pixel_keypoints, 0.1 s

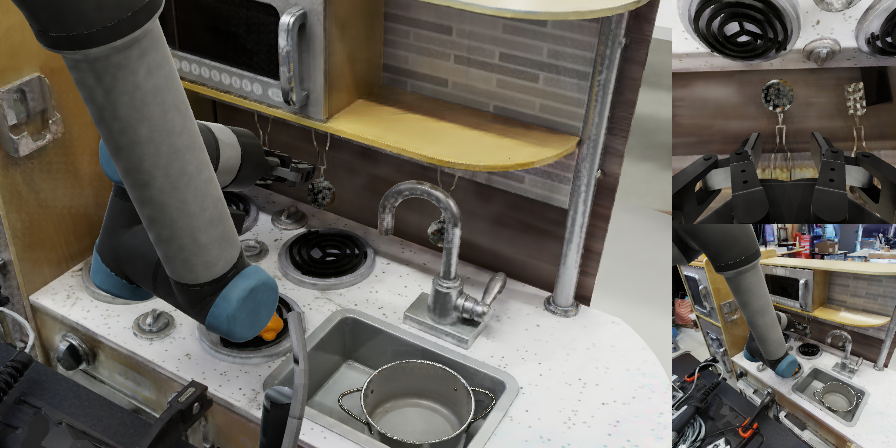R -61 -77 1089, 49 -1 87, -82 -32 47, 45. Camera 693, 0 -83 -56

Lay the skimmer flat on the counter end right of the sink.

R407411508484420505442397506
